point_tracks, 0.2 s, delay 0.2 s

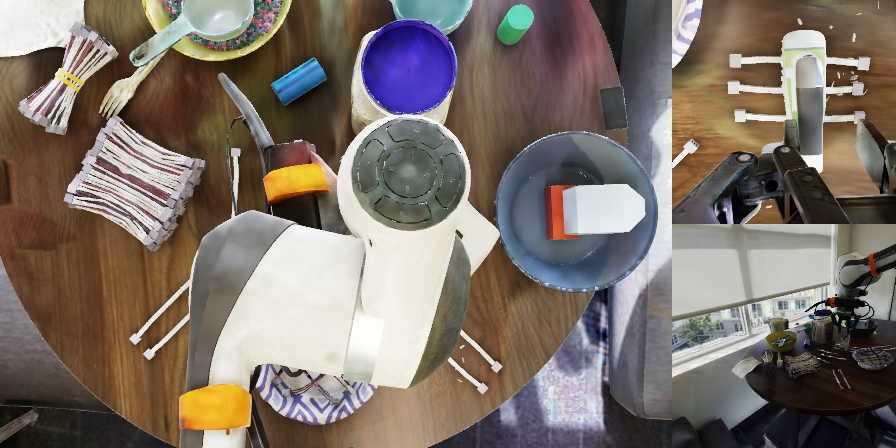R 50 -12 767, 2 5 100, -12 -99 5, 40. Camera 852, -3 -5 -100
0: (389.4, 203.9, 0.647)
1: (386.4, 240.9, 0.765)
2: (379.3, 185.0, 0.768)

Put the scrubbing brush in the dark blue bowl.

0: (384.4, 215.0, 0.646)
1: (382.9, 250.0, 0.764)
2: (377.2, 193.8, 0.767)
